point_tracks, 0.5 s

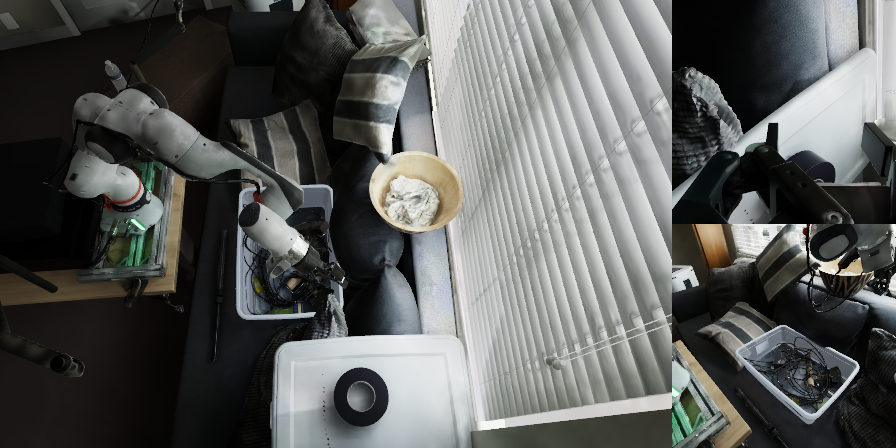R 0 171 1221, 61 57 55, 71 -9 -70, 64. Camera 1707, 0 -45 -89
0: (308.6, 262.2, 1.155)
1: (325.8, 284.2, 1.250)
2: (346.8, 284.3, 1.191)

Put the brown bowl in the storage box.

0: (314.5, 204.7, 1.189)
1: (322.7, 226.9, 1.298)
2: (346.4, 223.7, 1.261)
